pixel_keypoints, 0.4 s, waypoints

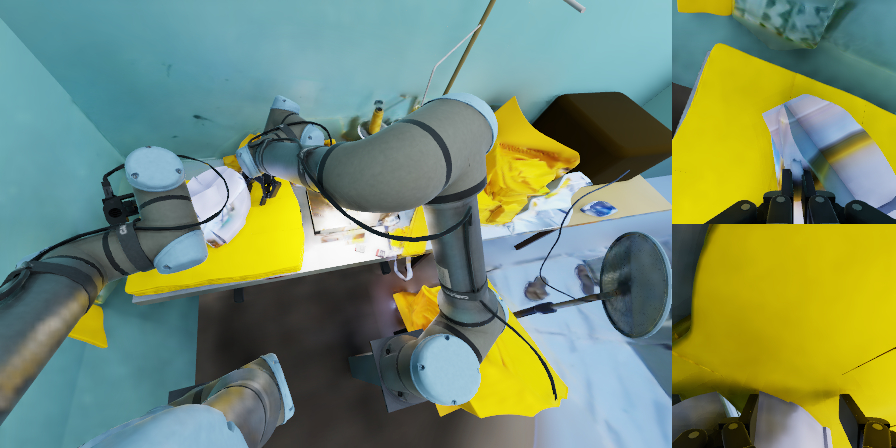R -271 -87 808, -42 79 45, 80 55 -23, 64. L -432 14 626, -51 32 80, -40 -91 11, 9. Camera 740, 10 -49 -86

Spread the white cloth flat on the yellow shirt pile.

R430413500412453499428470501 L332483500334503499336514501
